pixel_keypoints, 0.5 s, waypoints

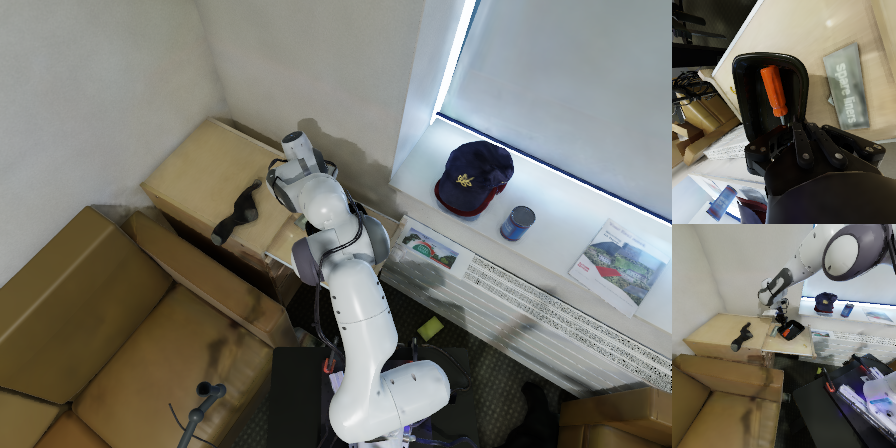R -24 -32 1514, 30 66 68, -38 -57 72, 8. Camera 1365, 0 -46 -89

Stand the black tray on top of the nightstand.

R483445477495486479493482474
